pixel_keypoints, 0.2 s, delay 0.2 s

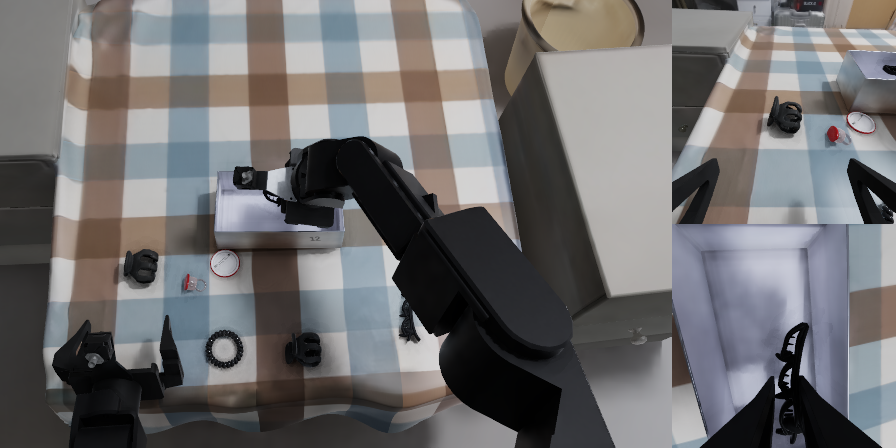R -59 -34 948, -31 17 94, 6 -98 20, 19. L -273 135 848, -9 -72 69, 100 -5 7, 99. Camera 916, 7 -39 -92

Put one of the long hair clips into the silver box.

R483450520462486521463467517
